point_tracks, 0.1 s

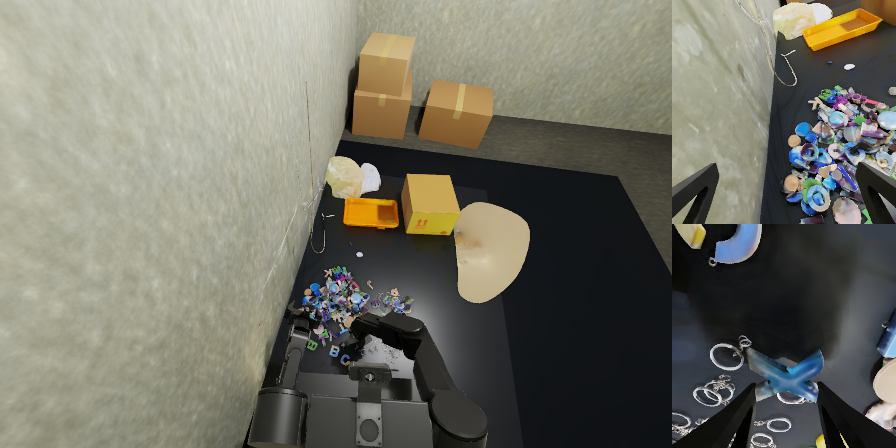R 114 546 1399, 8 59 80, -54 -65 53, 44. L -130 346 1242, 5 -47 88, 94 32 12, 99. Camera 1472, 0 -62 -79
0: (359.9, 331.7, 1.303)
1: (364.2, 345.2, 1.382)
2: (356.2, 333.5, 1.416)
10: (300.7, 328.7, 1.137)
11: (318.6, 310.3, 1.249)
12: (291.6, 302.2, 1.236)

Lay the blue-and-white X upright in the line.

0: (360.6, 329.6, 1.302)
1: (364.0, 341.9, 1.385)
2: (357.5, 332.1, 1.413)
